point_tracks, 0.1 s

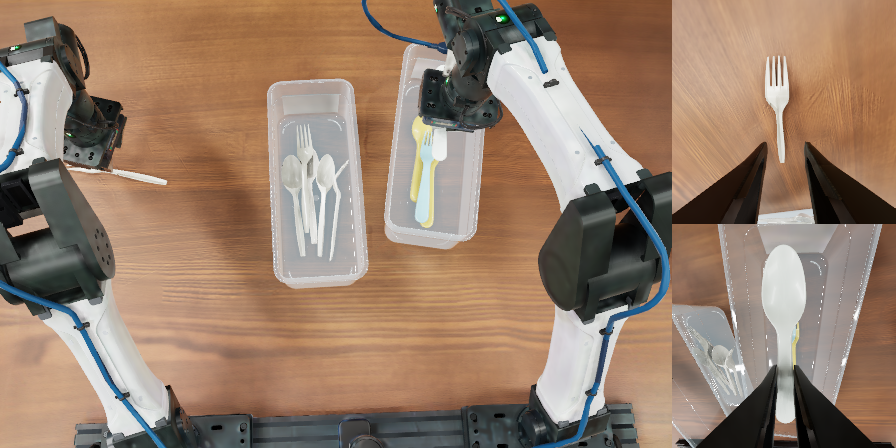R 154 -148 851, -9 19 98, 99 15 7, 15. L -349 -106 905, -5 30 95, 22 -93 30, 38. Camera 899, 3 -30 -95
0: (468.7, 86.4, 0.734)
1: (430.6, 119.5, 0.850)
2: (454.4, 123.5, 0.852)
10: (79.7, 117.8, 0.791)
11: (114.8, 138.0, 0.914)
12: (102.0, 171.9, 0.896)

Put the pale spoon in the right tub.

0: (468.5, 78.3, 0.718)
1: (435.6, 108.4, 0.836)
2: (449.3, 110.9, 0.837)
10: (80.8, 125.5, 0.801)
11: (117.0, 145.2, 0.924)
12: (104.8, 179.2, 0.905)
